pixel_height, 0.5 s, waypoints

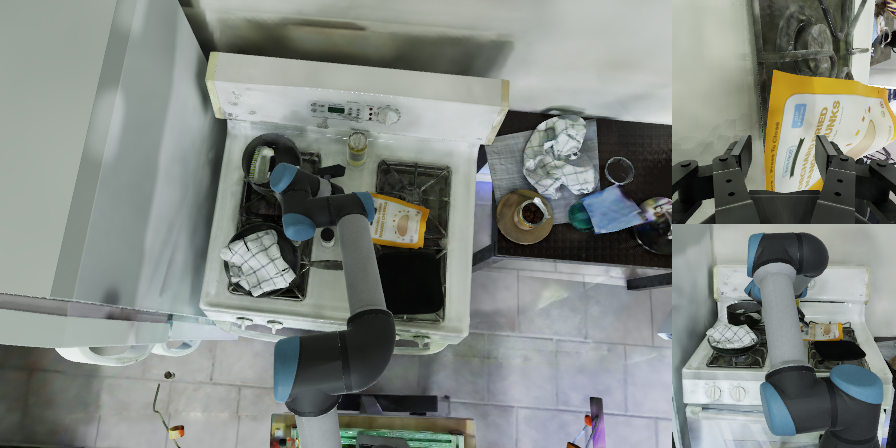R 85 1378 336, 75 64 -15, 63 -77 -12, 48. Camera 1597, 0 98 21, 100 0 0

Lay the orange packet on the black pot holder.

R366211219500501500452
